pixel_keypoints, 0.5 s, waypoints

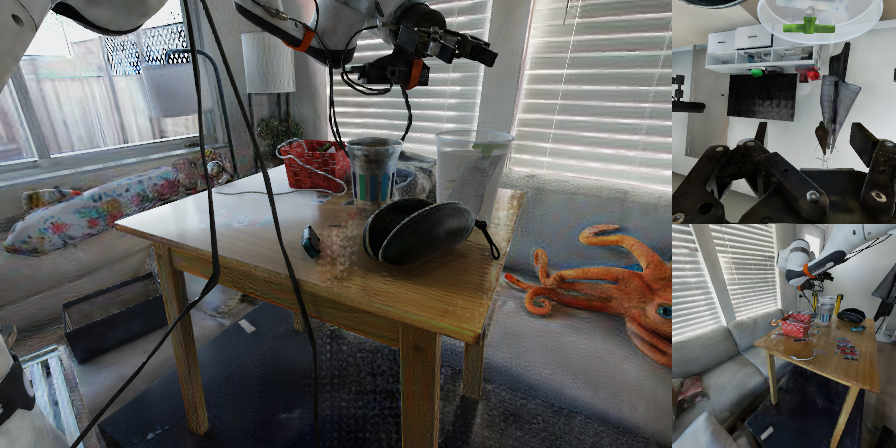R 200 -243 530, 38 64 -67, 90 -11 41, 77. Camera 230, -2 -92 -38

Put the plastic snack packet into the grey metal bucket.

R586135388590232499628242524
